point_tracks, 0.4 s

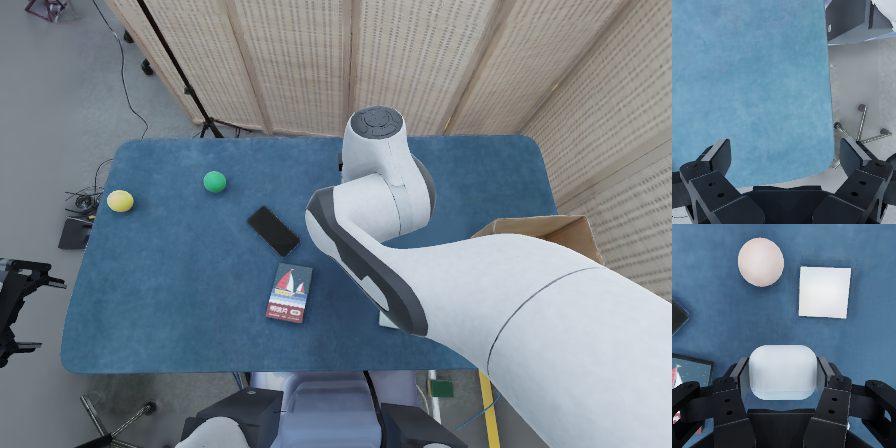R 55 -10 700, 1 38 92, 100 -7 2, 50. L -468 146 487, 0 36 93, -11 93 -36, 85. Camera 833, 0 -36 -93
0: (363.8, 195.3, 0.589)
1: (344.7, 220.9, 0.699)
2: (374.7, 218.6, 0.701)
10: (-40.0, 306.3, 0.375)
11: (30.7, 349.4, 0.468)
12: (60.6, 282.0, 0.506)

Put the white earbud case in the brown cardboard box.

0: (405.7, 201.8, 0.574)
1: (388.0, 224.8, 0.685)
2: (401.2, 223.9, 0.686)
10: (-40.1, 306.2, 0.375)
11: (30.6, 349.4, 0.468)
12: (60.5, 282.0, 0.506)
